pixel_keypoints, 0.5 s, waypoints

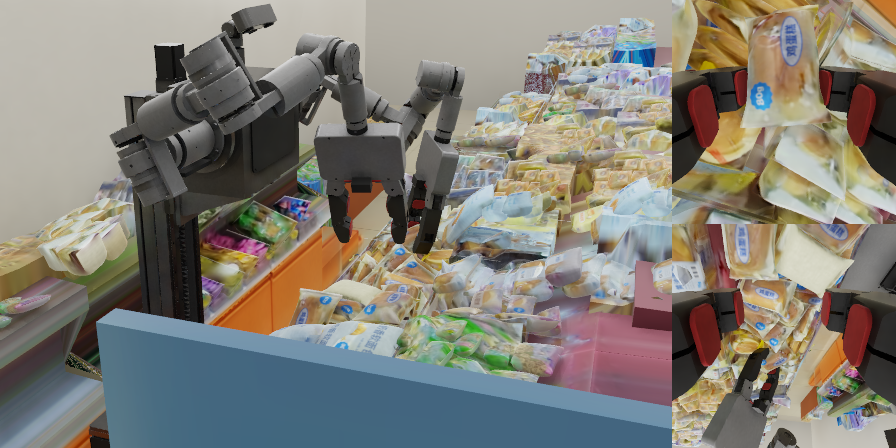R 81 20 1781, 13 73 67, -98 -2 21, 106. L 215 43 2147, -19 89 42, -11 -44 89, 75. Camera 880, 0 -94 -34

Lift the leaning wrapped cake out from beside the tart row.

R531453500 L589450493575499493582523493
